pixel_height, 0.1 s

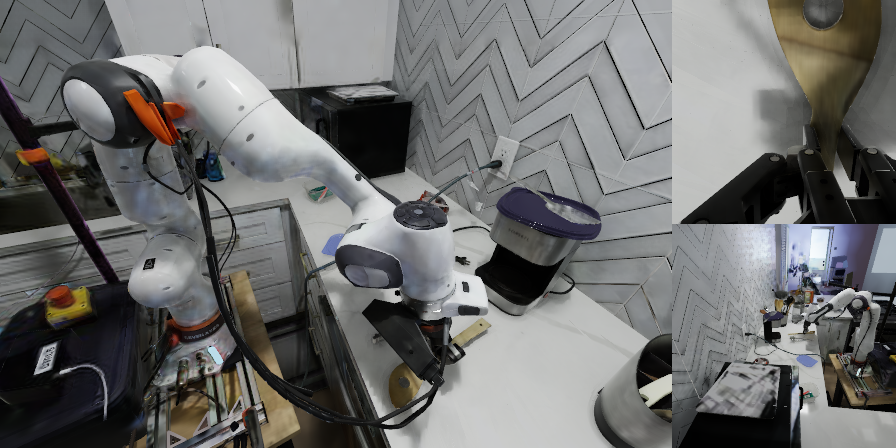R 187 536 301, 22 98 -3, -49 14 86, 21. Camera 573, -1 57 82, 100 2 0

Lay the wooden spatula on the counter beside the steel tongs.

R434360026499500497479
